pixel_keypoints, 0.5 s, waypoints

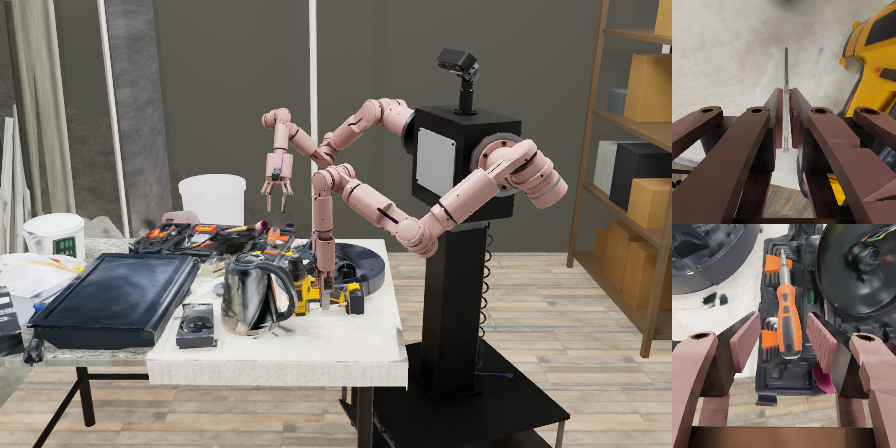R -203 -51 2194, -6 99 -16, -99 -4 13, 43. L -30 206 1687, 1 94 34, -31 -32 90, 5. Camera 838, 0 -94 -34

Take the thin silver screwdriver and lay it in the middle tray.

R461415445465471447450469447 L499507506499568508504571514
